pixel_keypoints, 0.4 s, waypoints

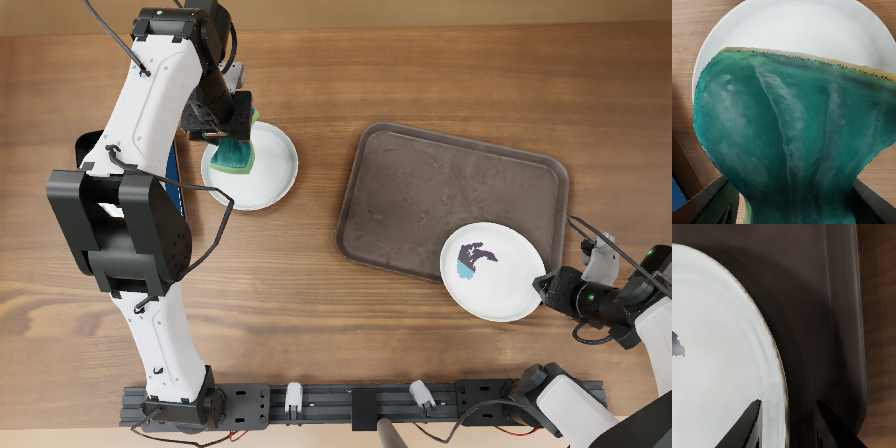R 359 108 750, -23 -7 97, 87 43 24, 26. L -177 -144 739, 2 31 95, 100 -1 -2, 49. Camera 790, -1 -30 -95

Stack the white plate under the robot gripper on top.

R765619501702590505712597496 L375311500415373500377373500
